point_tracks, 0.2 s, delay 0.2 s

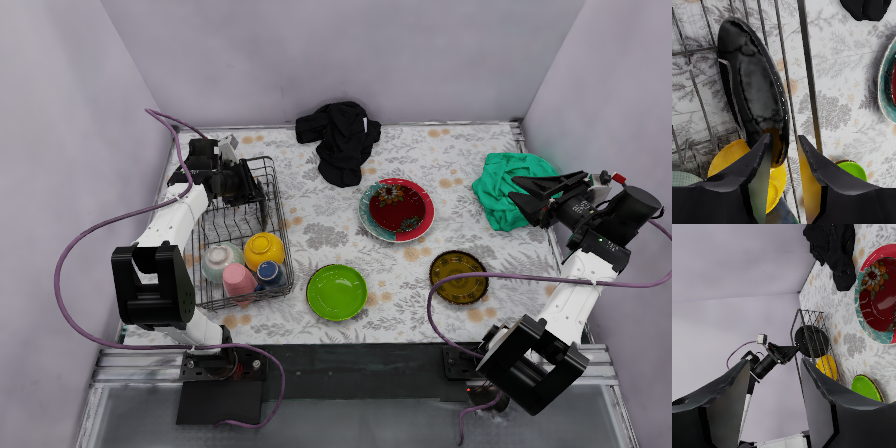R 369 -75 790, -45 -66 60, 15 61 78, 42. L -200 -71 988, 38 -12 92, 88 -27 -39, 21. Camera 960, -3 -51 -86
0: (566.4, 226.5, 0.717)
1: (522.0, 176.3, 0.766)
2: (515.6, 197.2, 0.814)
10: (227.1, 198.7, 0.878)
11: (263.6, 193.4, 0.980)
12: (250.7, 198.2, 0.996)

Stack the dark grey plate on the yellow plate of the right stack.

0: (566.4, 226.5, 0.717)
1: (522.0, 176.3, 0.765)
2: (515.6, 197.2, 0.814)
10: (230.3, 197.9, 0.884)
11: (265.9, 192.2, 0.987)
12: (253.2, 196.7, 1.003)
